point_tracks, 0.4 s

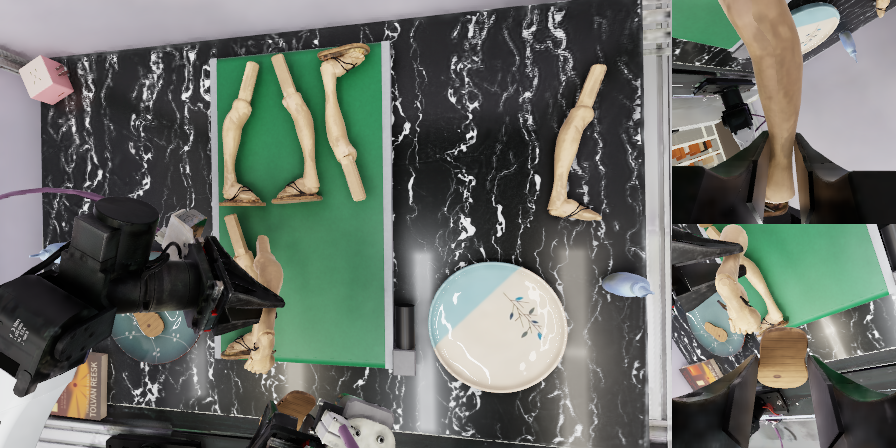R -48 203 430, 2 -54 84, 89 40 23, 41. L -85 100 510, 78 7 63, 44 -77 -47, 20. Camera 705, -20 1 -98
0: (274.1, 555.6, 0.329)
1: (264.1, 408.0, 0.423)
2: (316.8, 424.8, 0.438)
10: (168.7, 310.4, 0.435)
11: (273.9, 293.0, 0.501)
12: (262.0, 314.8, 0.520)

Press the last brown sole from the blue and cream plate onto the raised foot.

0: (239.2, 556.8, 0.321)
1: (248.8, 408.6, 0.415)
2: (268.3, 411.2, 0.419)
10: (168.6, 310.4, 0.435)
11: (270.7, 298.7, 0.506)
12: (264.8, 309.4, 0.515)
